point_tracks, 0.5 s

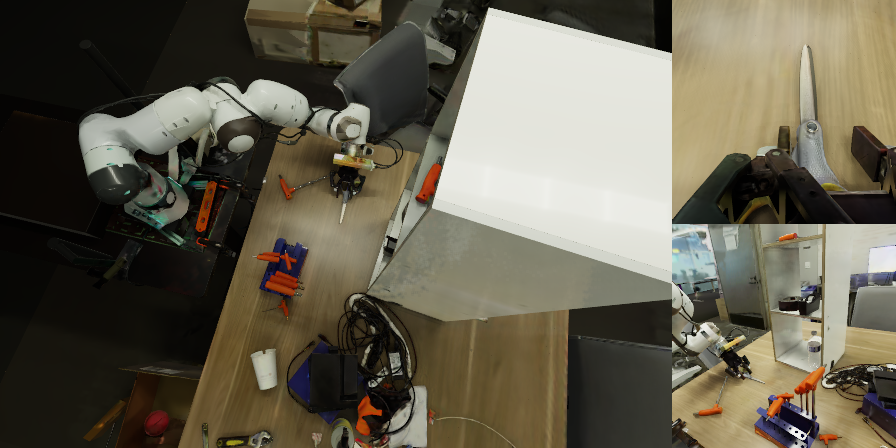R 32 -109 1343, -15 90 41, -98 -17 3, 45. Camera 1271, 0 -30 -95
0: (349.1, 166.7, 1.294)
1: (352.3, 197.7, 1.342)
2: (336.0, 194.9, 1.344)

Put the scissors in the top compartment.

0: (348.8, 170.4, 1.298)
1: (353.0, 201.1, 1.345)
2: (336.7, 198.8, 1.348)
